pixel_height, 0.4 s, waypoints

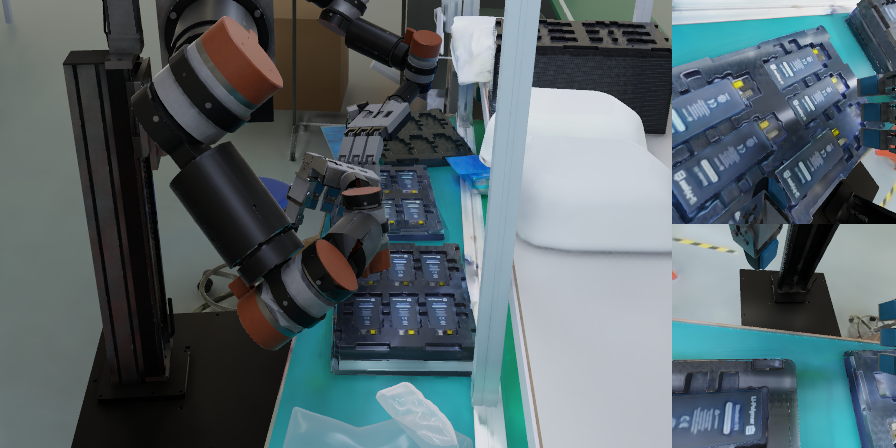R -55 779 1465, -35 91 -20, -46 -36 -81, 137, tips -101 -34 149, -160 -196 130, -132 -216 127, -102 -232 126. L 66 816 1750, 18 98 -6, 3 -7 -100, 114, tips -104 44 145, -139 177 140, -110 195 139, -78 205 138. Base. Camera 872, 0 47 88, 100 0 0

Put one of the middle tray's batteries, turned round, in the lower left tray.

R307224093500500500502t500500500i500501500m500500500r500499500 L366179056499500501499t500500500 B500500500
